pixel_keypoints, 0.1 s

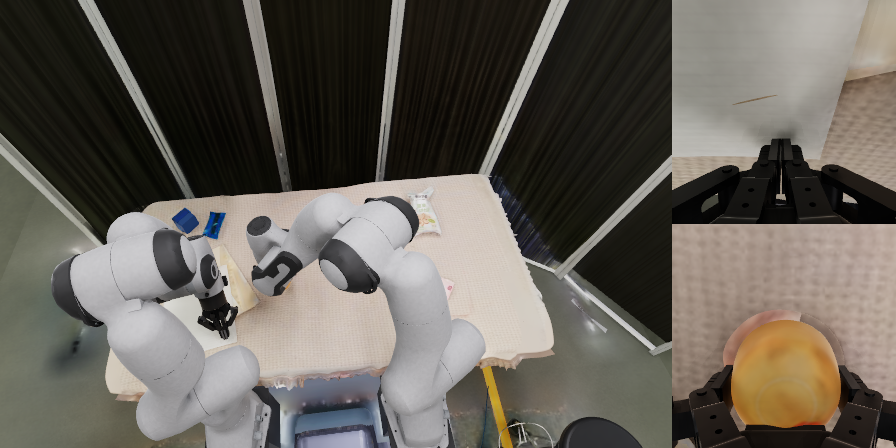R -195 186 1302, 4 56 83, 99 -11 3, 64. L -349 341 1204, 18 91 36, 96 -24 14, 2. Camera 1203, -3 -56 -83

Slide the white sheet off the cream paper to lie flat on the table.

R439552490438579490450577490 L378614500392662500388663501
